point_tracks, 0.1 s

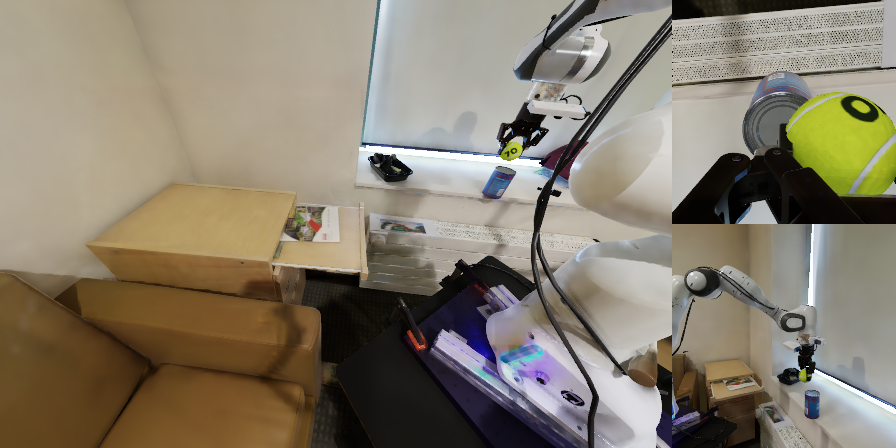R 637 -259 787, -7 78 63, -97 -19 13, 60. Camera 499, 6 -77 -64
0: (530.1, 118.0, 0.712)
1: (521.2, 155.1, 0.782)
2: (497.7, 151.9, 0.793)

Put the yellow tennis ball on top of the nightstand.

0: (519.2, 117.4, 0.696)
1: (505.2, 154.4, 0.770)
2: (493.3, 152.9, 0.775)
